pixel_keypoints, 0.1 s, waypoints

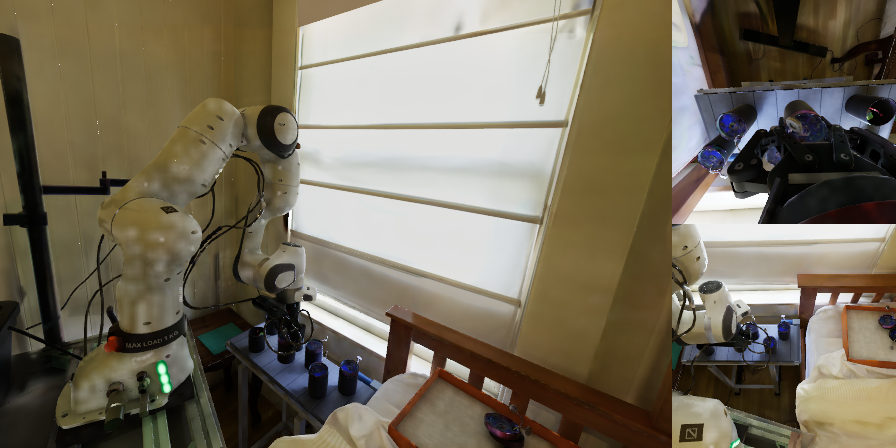R -163 398 906, -8 98 20, -75 -19 63, 62. Camera 556, 7 -97 -22

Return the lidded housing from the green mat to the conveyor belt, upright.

R452643514454695531447686501
